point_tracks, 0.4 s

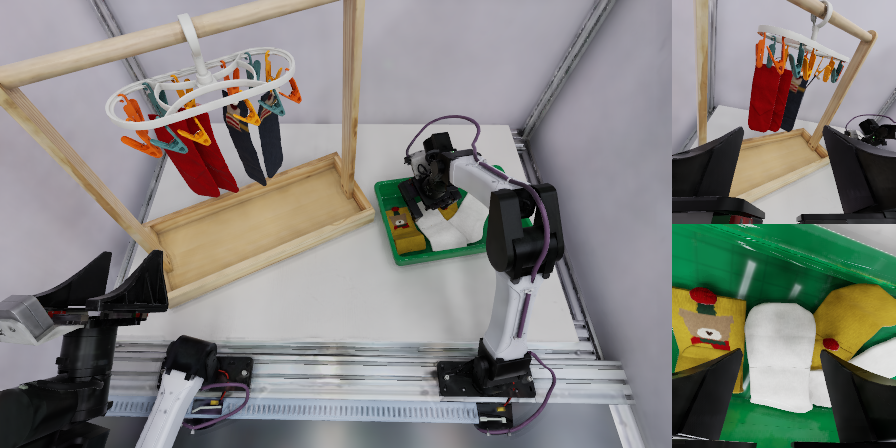R 252 -36 990, -7 24 97, 90 -40 17, 86. L -297 49 511, 2 -98 21, 95 -5 -32, 87. Camera 864, -1 -52 -86
0: (443.8, 197.0, 0.874)
1: (411.4, 218.4, 0.981)
2: (444.4, 203.1, 0.999)
10: (113.6, 348.0, 0.486)
11: (155.5, 258.1, 0.494)
12: (98.2, 259.7, 0.528)

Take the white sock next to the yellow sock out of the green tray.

0: (443.7, 196.9, 0.871)
1: (411.6, 218.6, 0.979)
2: (445.5, 203.2, 0.995)
10: (113.6, 348.0, 0.486)
11: (155.5, 258.2, 0.494)
12: (98.1, 259.8, 0.528)
